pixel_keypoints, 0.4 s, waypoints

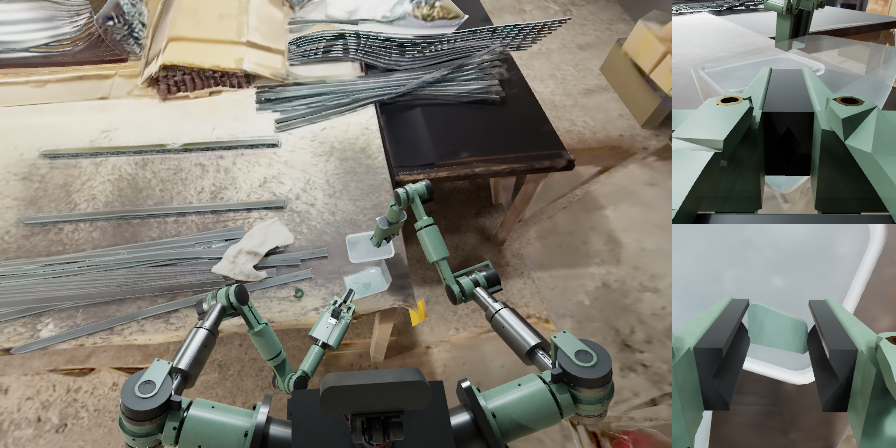R 170 65 1466, -5 42 90, 89 -39 24, 28. L 47 231 1331, 46 -68 58, 89 37 -27, 0. Camera 1321, -2 -55 -84

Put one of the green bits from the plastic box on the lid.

R552511512542534512551528510 L497648500517607501511603501
